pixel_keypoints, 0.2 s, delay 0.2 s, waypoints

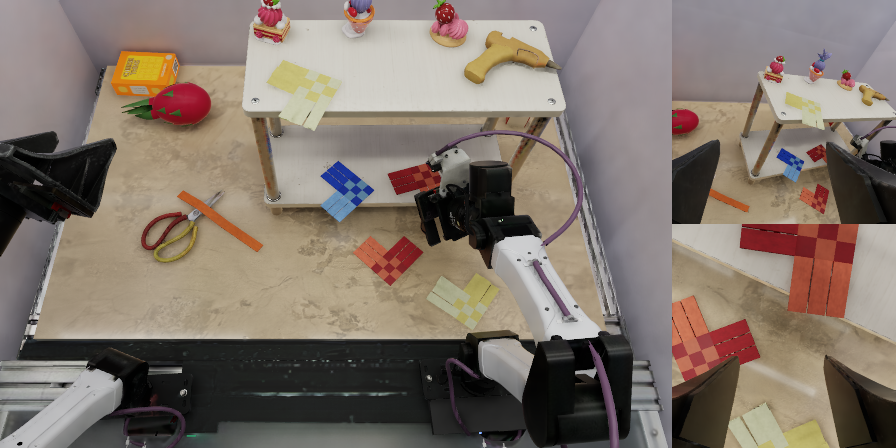R 200 -12 963, -29 -24 93, 90 -39 18, 71. L -278 -85 531, 31 -88 35, 89 13 -44, 86. Camera 956, 1 -46 -89

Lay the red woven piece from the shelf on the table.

R636493514582473511627451509 L177532500272384499206375499
